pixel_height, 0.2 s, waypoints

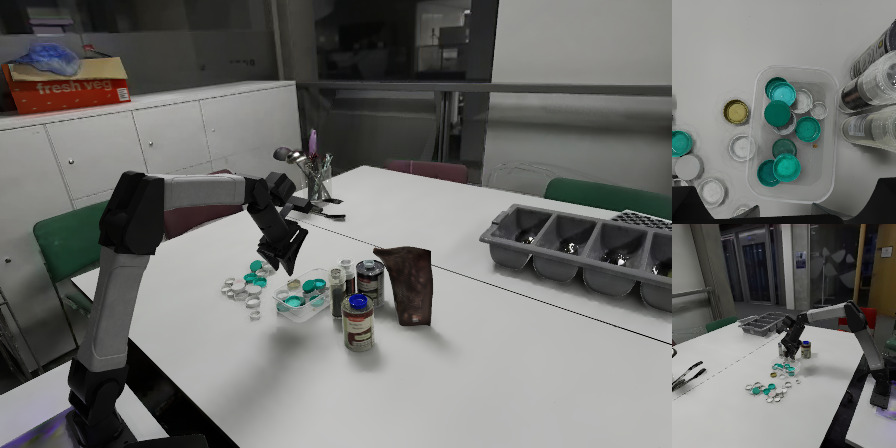R -164 504 854, 26 89 37, 80 1 -60, 45. Camera 640, -2 41 91, 100 6 0

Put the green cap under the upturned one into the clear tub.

R283267142502501499499
